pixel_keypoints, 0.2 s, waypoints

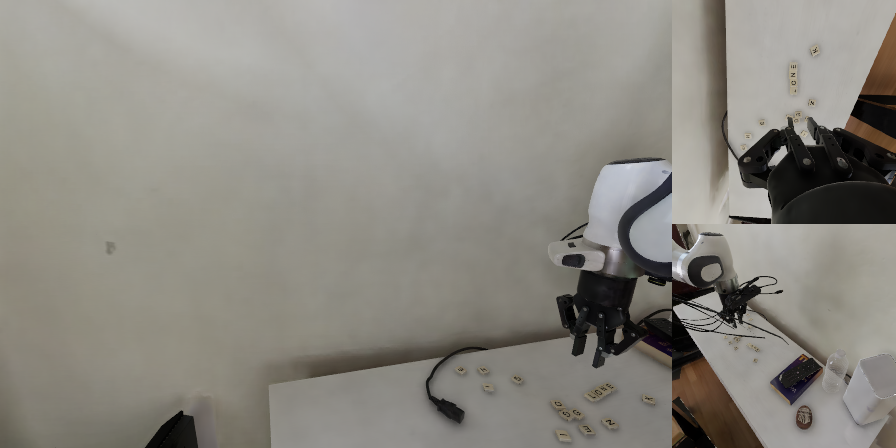R 454 234 628, 1 96 29, 39 27 -88, 31. Camera 529, -1 -95 -30

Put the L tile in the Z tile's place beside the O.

R766603497736679500769707493
